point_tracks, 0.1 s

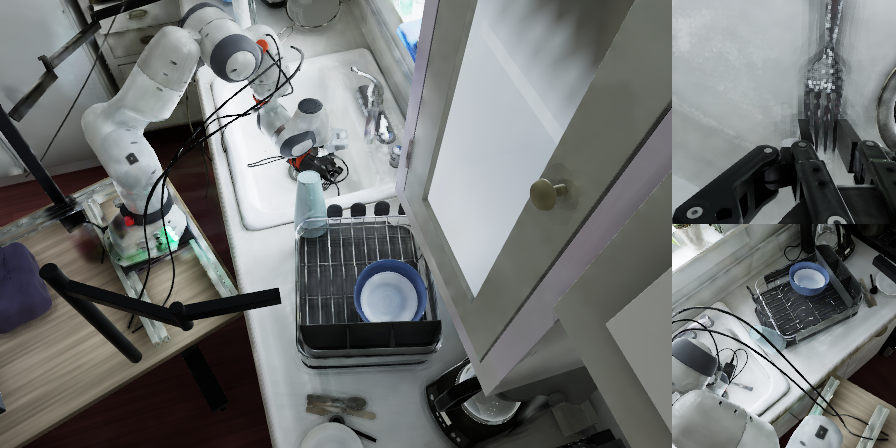R -22 -152 1722, 15 51 85, -76 -49 43, 24. Camera 1201, 0 -54 -84
0: (323.4, 155.6, 1.621)
1: (334.4, 181.2, 1.713)
2: (324.4, 175.2, 1.732)

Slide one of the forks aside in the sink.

0: (306.6, 156.2, 1.603)
1: (316.4, 179.6, 1.701)
2: (311.4, 177.4, 1.709)
